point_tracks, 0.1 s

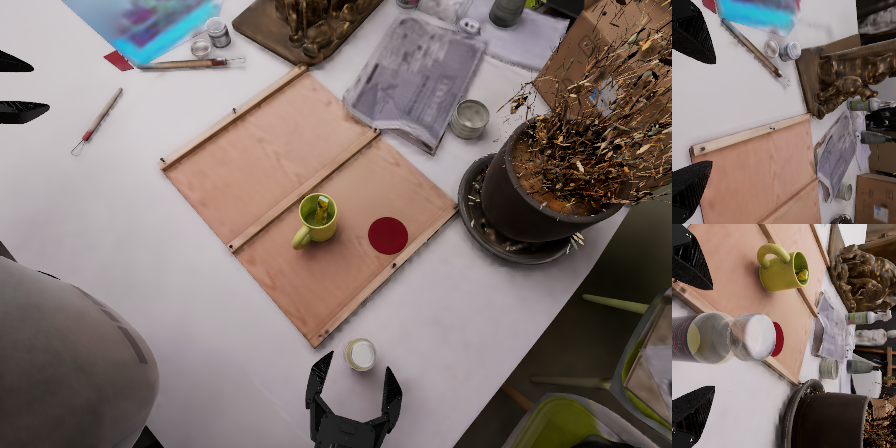R 43 228 629, 23 -65 72, 97 25 -8, 92. L -528 -248 663, 68 -20 70, 51 82 -27, 92. Camera 797, 0 -33 -94
0: (346.3, 429.3, 0.542)
1: (329.6, 346.9, 0.634)
2: (392.6, 364.9, 0.624)
10: (-47.5, 83.2, 0.578)
11: (55.8, 110.6, 0.648)
12: (37.1, 66.3, 0.678)

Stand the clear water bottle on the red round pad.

0: (347.4, 424.2, 0.555)
1: (330.9, 344.1, 0.647)
2: (392.6, 361.8, 0.637)
